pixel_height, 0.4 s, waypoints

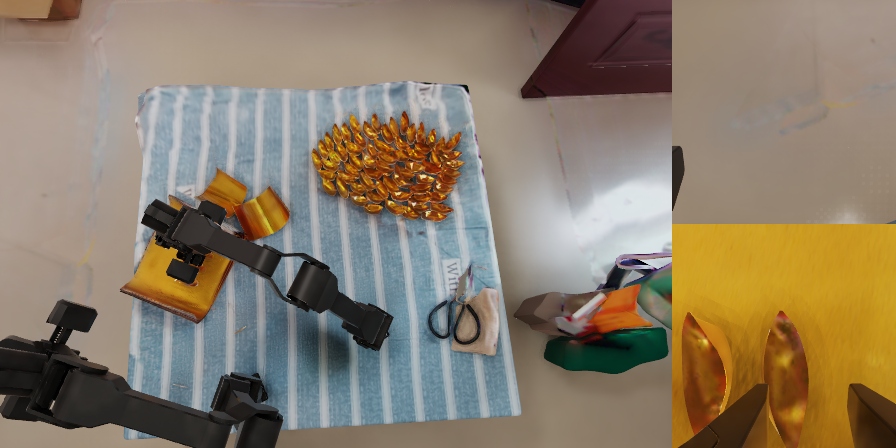R -331 983 223, -28 96 10, 36 1 93, 27. L -516 761 -10, -72 64 26, 34 1 94, 86. Camera 1062, 0 96 27, 100 0 0

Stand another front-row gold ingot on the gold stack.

R202236104500499500500 L042347301
